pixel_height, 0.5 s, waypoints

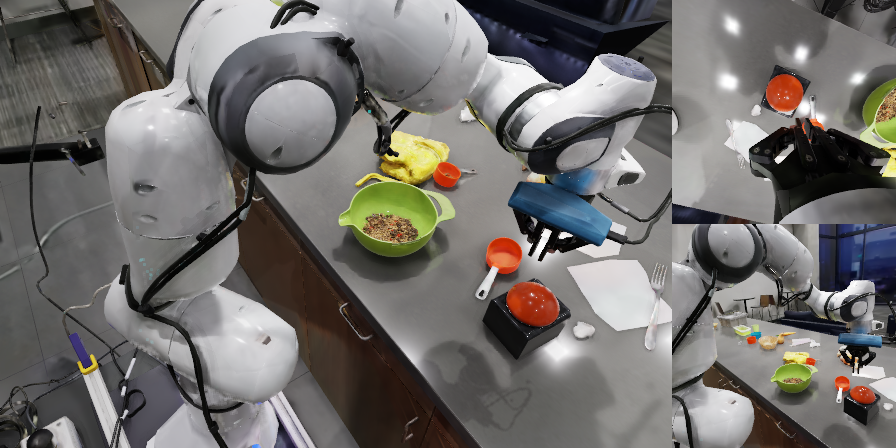R 352 622 528, 0 100 -1, -78 0 63, 14. Camera 787, 0 72 69, 100 0 0

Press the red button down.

R542268166501497500486
